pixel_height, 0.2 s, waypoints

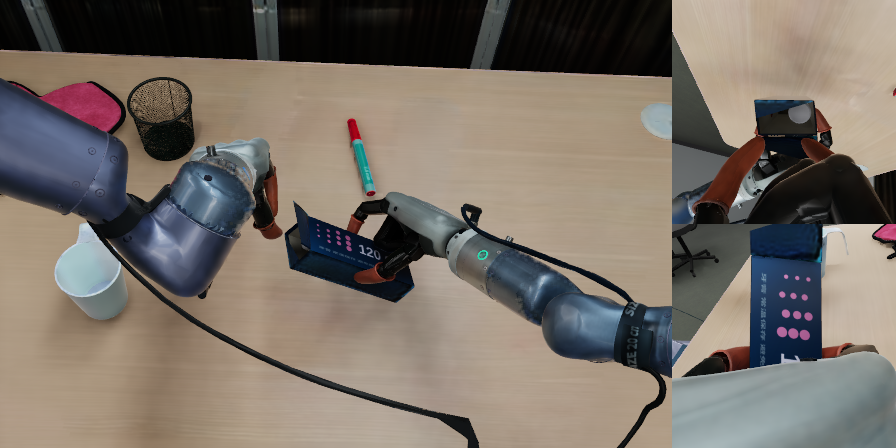R 45 740 421, -87 44 -23, -17 17 97, 52, tips -7 92 124, -17 135 144, -21 86 87, -36 86 75, -51 88 65. L -54 660 420, 61 78 -12, -10 23 97, 27, tips 25 92 115, 46 117 136, 40 78 83, 51 81 67, 66 79 55. Camera 861, 2 84 54, 100 -2 0

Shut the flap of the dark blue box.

R355256122502499502497t500500500i500500500 L287206220498503504492t499501499i500498499
